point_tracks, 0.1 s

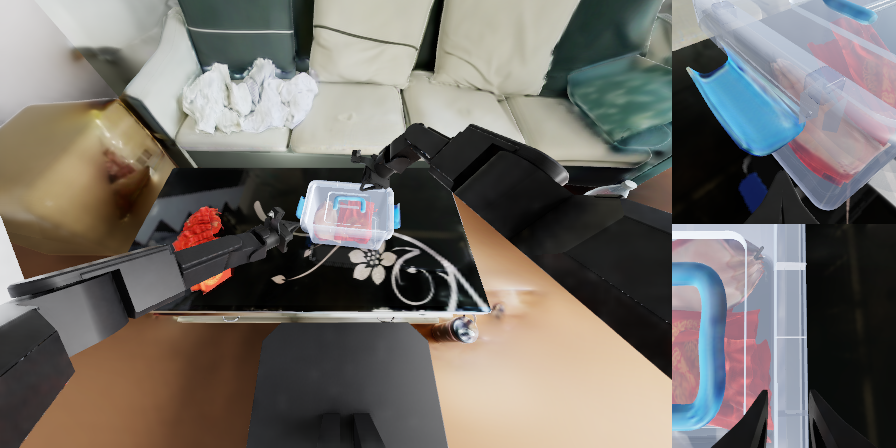R 90 -126 702, -49 36 79, 13 -87 48, 24. L -126 4 696, 66 -35 67, 70 61 -37, 0. Base. Camera 696, -1 -50 -86
0: (388.3, 164.2, 0.607)
1: (362.8, 190.9, 0.691)
2: (363.7, 180.4, 0.712)
10: (265.1, 239.9, 0.616)
11: (299.4, 227.0, 0.692)
12: (295.5, 223.3, 0.699)
base: (0.000, 0.000, 0.000)

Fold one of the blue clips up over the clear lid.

0: (387.6, 164.9, 0.607)
1: (362.7, 188.8, 0.697)
2: (363.1, 184.0, 0.707)
10: (271.0, 235.5, 0.629)
11: (304.0, 223.4, 0.705)
12: (300.1, 219.7, 0.713)
base: (0.000, 0.000, 0.001)
